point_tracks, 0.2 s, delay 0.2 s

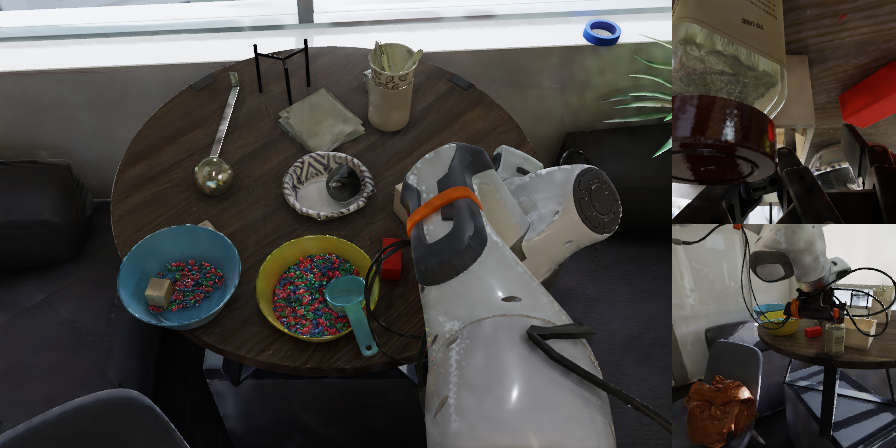R 146 11 912, -33 10 94, -85 41 -34, 40. Camera 779, -1 -63 -78
0: (475.0, 222.7, 0.799)
1: (447.5, 222.9, 0.922)
2: (416.5, 239.1, 0.902)

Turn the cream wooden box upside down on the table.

0: (475.1, 217.1, 0.807)
1: (438.1, 223.0, 0.923)
2: (427.7, 228.4, 0.917)
